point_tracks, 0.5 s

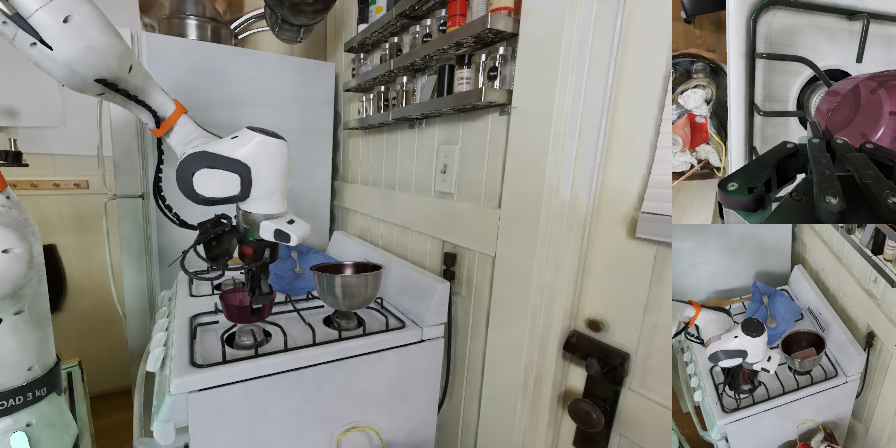R -162 169 674, -15 92 35, -43 -38 82, 4. Camera 358, 3 -98 -18
0: (258.7, 255.1, 0.632)
1: (256.1, 312.4, 0.664)
2: (253.3, 305.4, 0.683)

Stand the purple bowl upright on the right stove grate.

0: (256.4, 256.9, 0.632)
1: (254.7, 313.2, 0.668)
2: (252.4, 307.2, 0.684)
